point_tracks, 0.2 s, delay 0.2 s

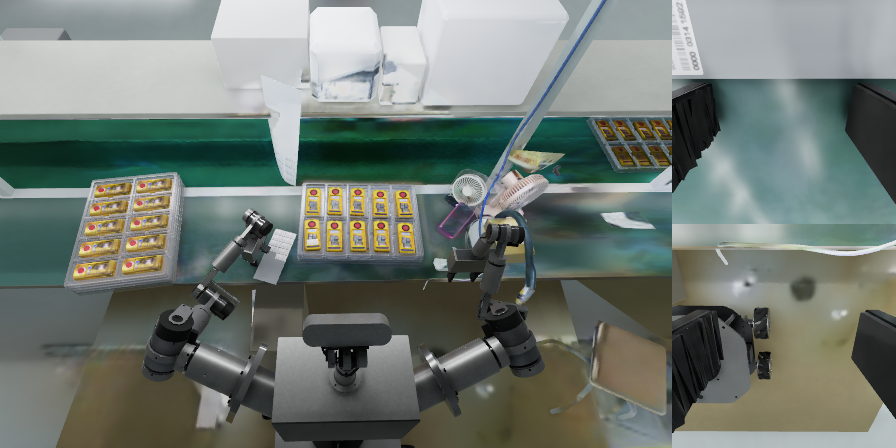R 447 189 1284, -1 56 83, 100 -1 3, 72. L -313 126 1446, -9 52 85, -28 81 -52, 72. Camera 1315, 1 -53 -85
0: (472.2, 261.0, 1.185)
1: (448.5, 277.2, 1.283)
2: (473.9, 276.8, 1.285)
10: (255.2, 241.0, 1.343)
11: (253.6, 265.1, 1.422)
12: (262.7, 245.7, 1.469)

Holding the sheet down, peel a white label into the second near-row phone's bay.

0: (472.7, 260.3, 1.186)
1: (448.9, 276.5, 1.284)
2: (474.4, 276.1, 1.286)
10: (254.3, 239.5, 1.335)
11: (253.0, 263.7, 1.414)
12: (262.0, 244.1, 1.461)
